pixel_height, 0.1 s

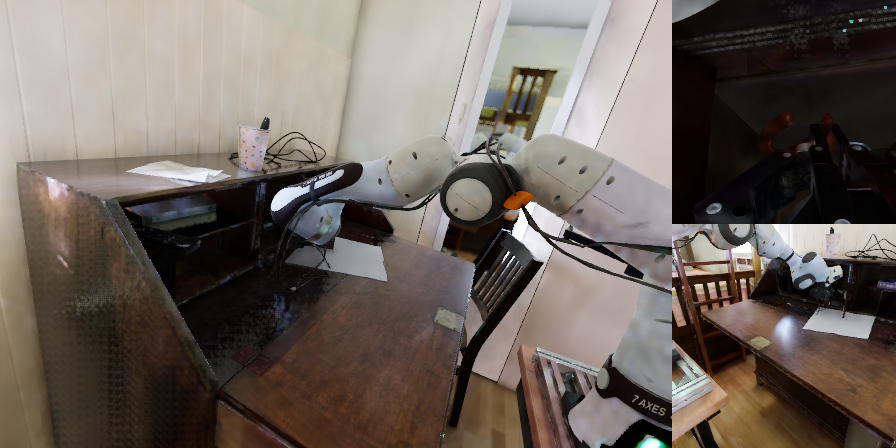R -163 401 972, -60 66 46, -62 -1 -79, 9. Camera 434, 5 33 94, 99 -16 0

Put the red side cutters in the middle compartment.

R259233024503498502491
